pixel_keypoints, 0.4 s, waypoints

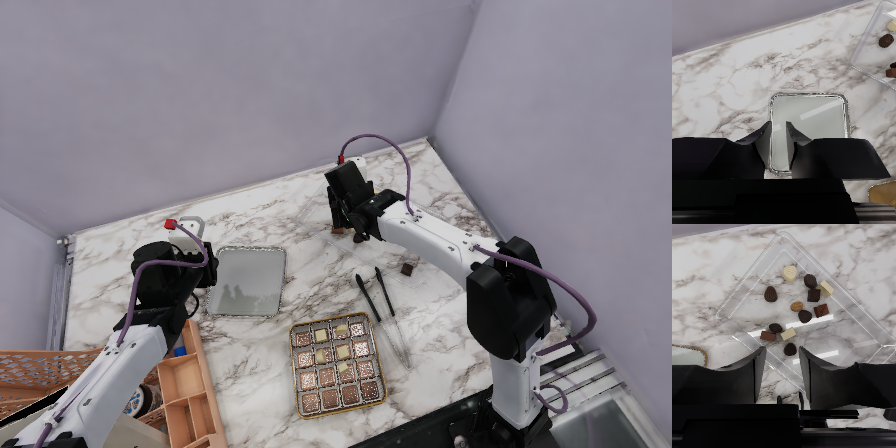R 38 -25 788, -9 -21 97, 99 -16 6, 51. L -297 85 725, 1 -44 90, 100 1 -1, 26. Camera 756, -1 -52 -85

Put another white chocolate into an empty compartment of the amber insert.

R522456589501444571524439572 L351604500385554500363554500
